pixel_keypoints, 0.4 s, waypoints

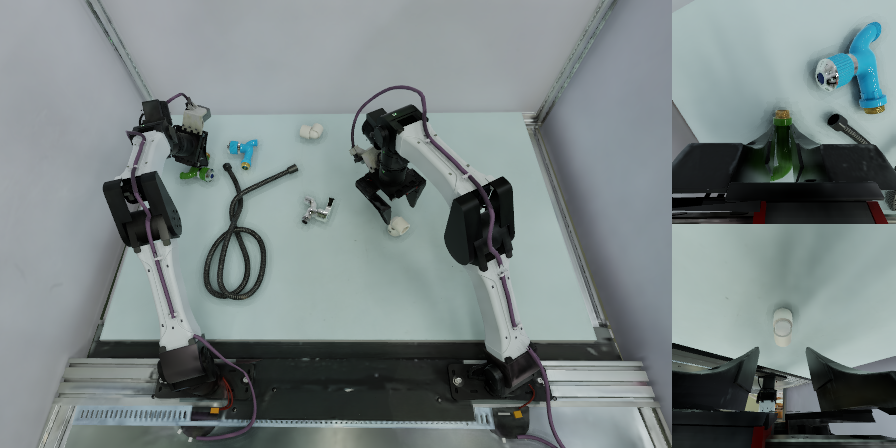R 148 -34 905, 3 53 85, 79 -53 30, 74. L -386 -184 1093, 24 -11 96, 92 33 -19, 20. Camera 853, -2 -51 -86

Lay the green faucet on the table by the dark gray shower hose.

R568431500546495499577463501 L340401499376410497358400501
